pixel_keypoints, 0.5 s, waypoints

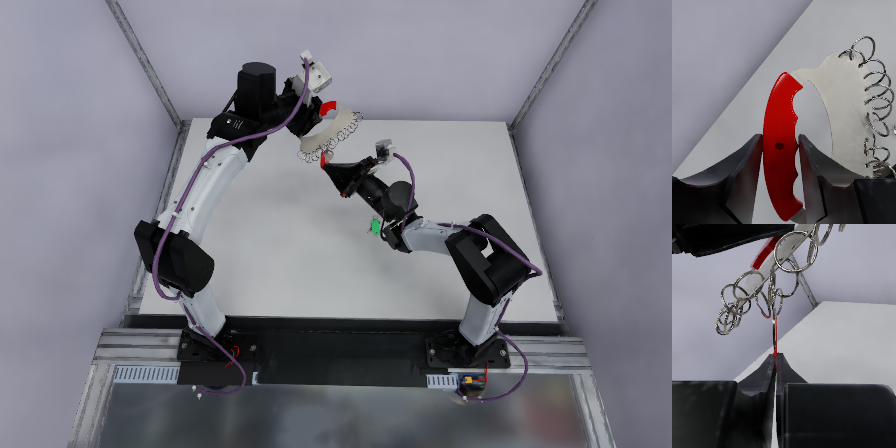R -16 -137 881, -70 -71 8, 48 -39 79, 2. L -48 -256 844, 68 -40 61, 60 78 -15, 29. Camera 955, -1 -48 -88

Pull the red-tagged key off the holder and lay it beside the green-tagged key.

R545487445515421453518422450 L434347497475330503469320496
